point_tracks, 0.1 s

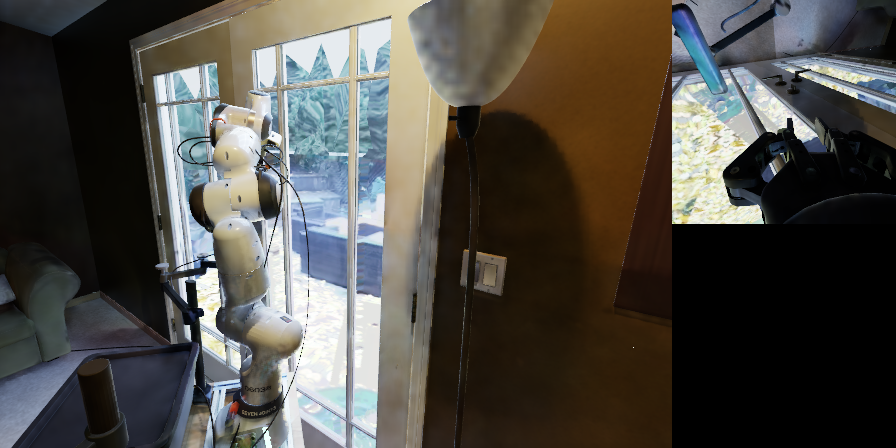R -325 -179 1325, -20 75 63, -68 -57 46, 32. Camera 813, 0 -97 -25
0: (255.8, 152.1, 1.249)
1: (258.0, 182.3, 1.312)
2: (250.6, 175.6, 1.337)

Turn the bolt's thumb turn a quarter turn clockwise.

0: (246.1, 165.5, 1.321)
1: (248.4, 194.0, 1.379)
2: (240.3, 188.3, 1.400)
